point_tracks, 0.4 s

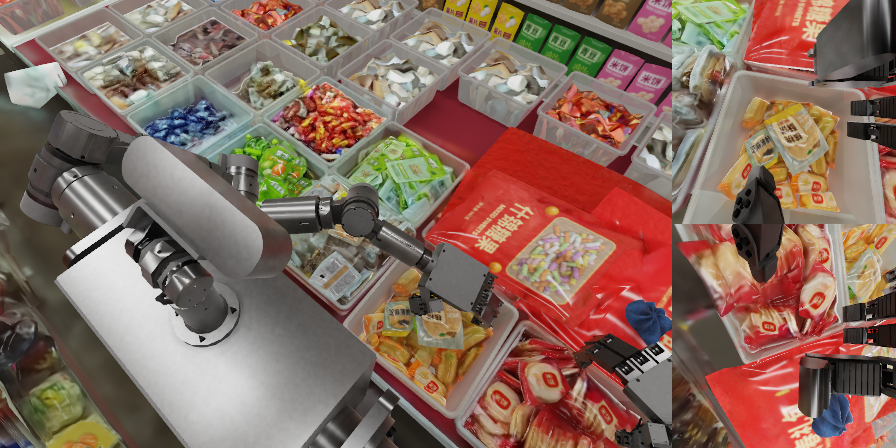R 491 306 705, -1 56 83, -8 83 -56, 102, tips -59 -38 150, -92 -154 147, -69 -175 144, -6 -90 65. L 230 165 858, -24 37 90, 97 9 23, 119, tips -61 51 146, -90 184 128, -69 211 123, -11 105 33. Camera 1009, 0 -54 -84
0: (663.1, 383.4, 0.605)
1: (606.2, 363.5, 0.739)
2: (627.5, 438.4, 0.671)
3: (-0.059, -0.038, 0.150)
4: (-0.092, -0.154, 0.147)
5: (-0.069, -0.175, 0.144)
6: (-0.006, -0.090, 0.065)
10: (475.0, 288.7, 0.751)
11: (473.0, 302.8, 0.874)
12: (413.5, 300.0, 0.842)
13: (-0.061, 0.051, 0.146)
14: (-0.090, 0.184, 0.128)
15: (-0.069, 0.211, 0.123)
16: (-0.011, 0.105, 0.033)

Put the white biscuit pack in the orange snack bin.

0: (660.6, 383.5, 0.606)
1: (604.3, 362.6, 0.740)
2: (626.1, 439.0, 0.671)
3: (-0.059, -0.039, 0.150)
5: (-0.068, -0.175, 0.144)
10: (440.9, 272.4, 0.748)
11: (447.8, 291.3, 0.866)
12: (385.7, 281.0, 0.849)
13: (-0.060, 0.051, 0.145)
14: (-0.089, 0.183, 0.128)
15: (-0.068, 0.210, 0.123)
